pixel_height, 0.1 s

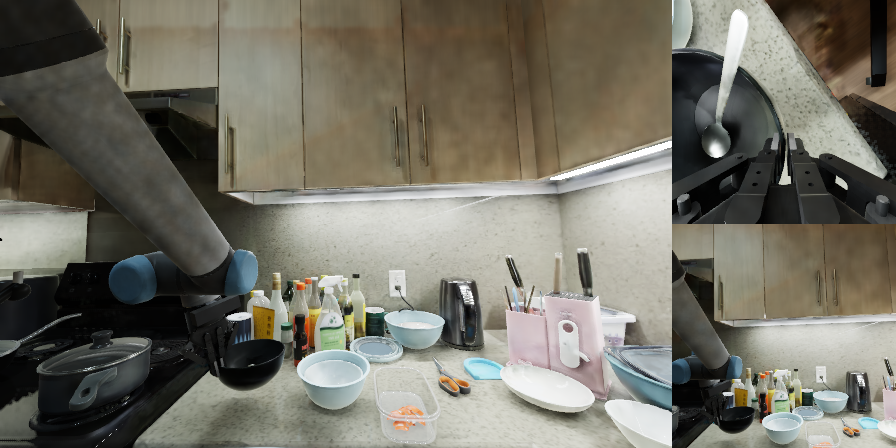R -276 274 574, 16 98 14, -62 21 -75, 6. Camera 398, 0 -7 100, 100 3 0

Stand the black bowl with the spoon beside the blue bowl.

R217378098499500500494
